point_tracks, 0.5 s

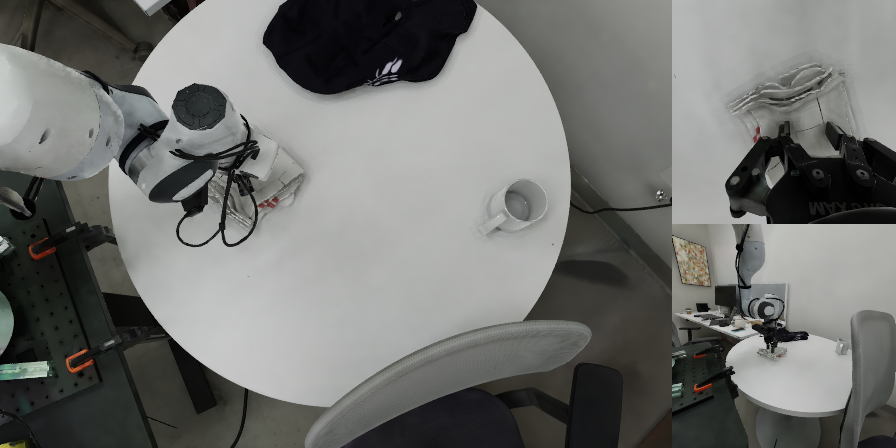R -181 -98 1069, -1 17 99, -41 -90 15, 51. Camera 1065, 0 -17 -99
0: (230.4, 154.3, 0.951)
1: (248.4, 189.3, 1.064)
2: (234.3, 156.5, 1.074)

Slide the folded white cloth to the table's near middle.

0: (261.5, 247.8, 0.922)
1: (276.9, 273.3, 1.035)
2: (262.4, 239.3, 1.045)
